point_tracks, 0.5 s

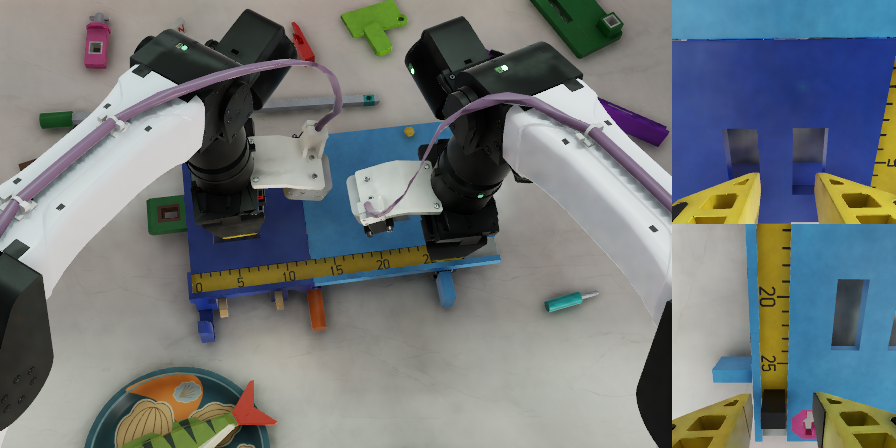R 98 3 833, -17 42 89, -18 -90 39, 30. L -101 -19 860, 5 38 92, 14 91 -38, 27. Camera 859, 4 -41 -91
0: (471.5, 168.9, 0.726)
1: (439.7, 249.5, 0.823)
2: (428.4, 204.6, 0.842)
10: (217.6, 152.5, 0.749)
11: (240.4, 226.7, 0.851)
12: (236.0, 185.2, 0.869)

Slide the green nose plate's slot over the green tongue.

0: (498.0, 161.5, 0.710)
1: (473.8, 243.3, 0.809)
2: (462.6, 197.3, 0.829)
10: (200.7, 137.3, 0.726)
11: (228.8, 212.6, 0.830)
12: (223.9, 170.4, 0.847)
